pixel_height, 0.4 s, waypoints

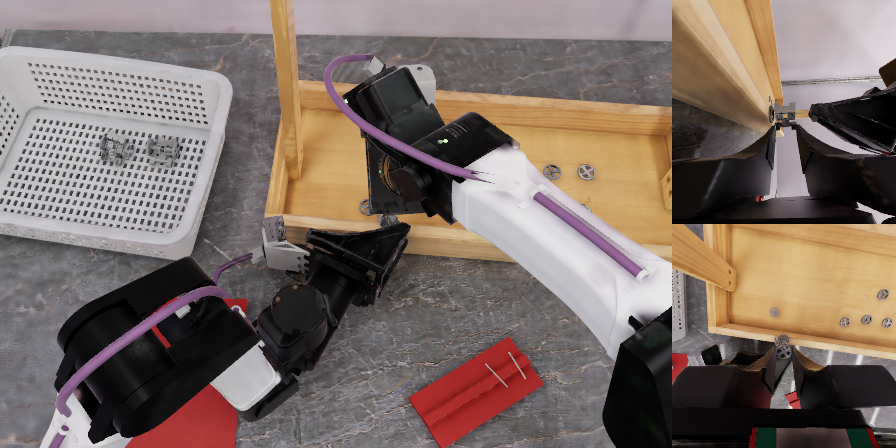R 69 712 421, -4 82 57, 100 0 8, 24. L 70 766 392, 47 3 88, 2 -100 2, 31. Camera 841, 0 88 47, 100 0 0

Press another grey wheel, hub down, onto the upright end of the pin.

R395199119500501500476 L394237075500500500469
